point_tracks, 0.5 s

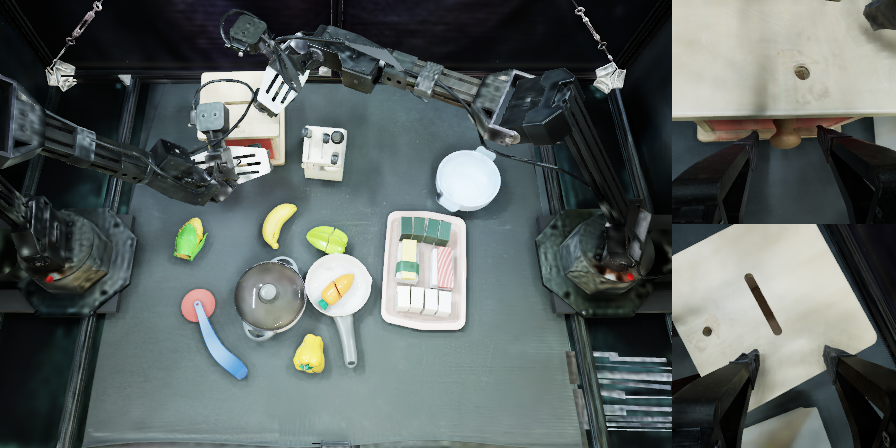R -130 -237 939, -52 12 84, 41 -83 37, 48. L -176 -130 973, 12 -37 92, 98 -11 -17, 46. Camera 900, 1 -40 -92
0: (295.5, 71.5, 0.838)
1: (257.1, 109.5, 0.926)
2: (274.1, 82.1, 0.952)
10: (223.7, 173.5, 0.862)
11: (260.4, 153.4, 0.967)
12: (227.5, 158.0, 0.978)

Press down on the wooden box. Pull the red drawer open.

0: (296.9, 80.1, 0.857)
1: (259.6, 116.6, 0.946)
2: (275.9, 89.8, 0.971)
10: (223.6, 171.7, 0.868)
11: (250.4, 153.3, 0.976)
12: (236.0, 155.5, 0.981)
